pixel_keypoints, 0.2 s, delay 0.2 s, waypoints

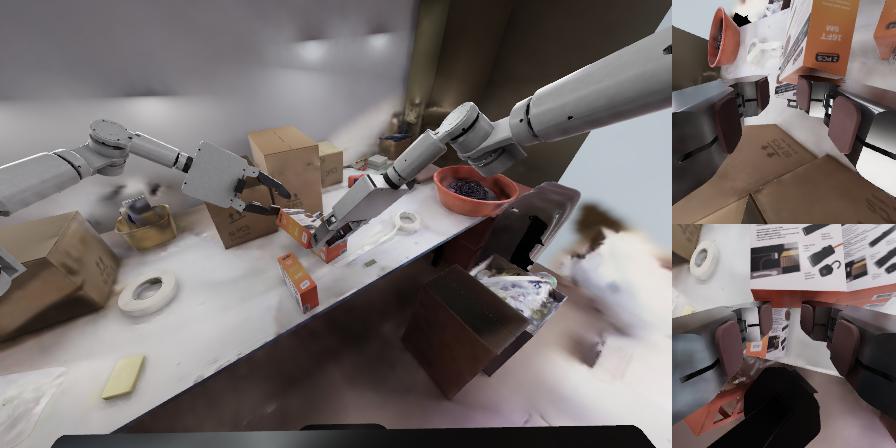R -42 58 674, -57 53 62, 71 -7 70, 45. L -177 -68 772, 77 31 57, -40 92 4, 45. Base. Camera 639, -2 -79 -62

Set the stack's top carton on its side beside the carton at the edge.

R506501474473536475488533469 L409450480441483480448461481 B500500501
